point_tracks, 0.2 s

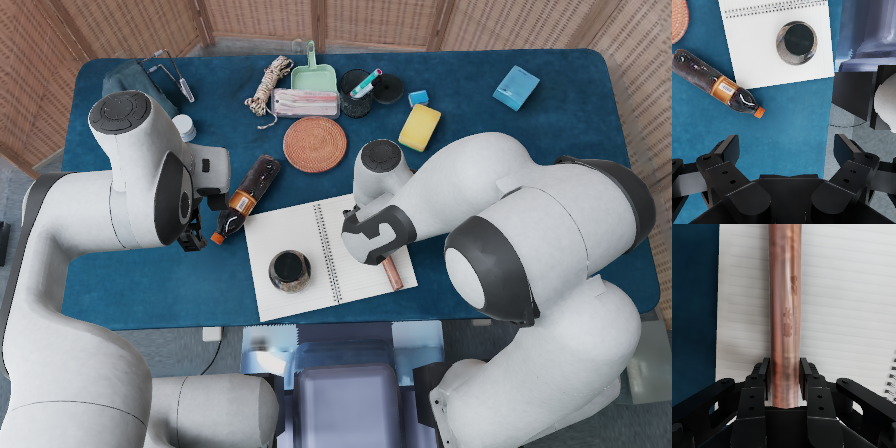R 80 -14 1162, 1 31 95, -94 33 -10, 25. L -234 -10 866, 2 36 93, 8 93 -36, 85. Camera 1126, 0 -32 -95
0: (373.5, 199.6, 1.048)
1: (379.3, 215.0, 1.164)
2: (361.4, 221.3, 1.160)
10: (179.0, 189.2, 0.754)
11: (200.5, 247.2, 0.847)
12: (201.4, 191.0, 0.885)

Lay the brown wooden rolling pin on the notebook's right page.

0: (373.5, 199.6, 1.048)
1: (374.4, 216.8, 1.163)
2: (366.3, 219.6, 1.161)
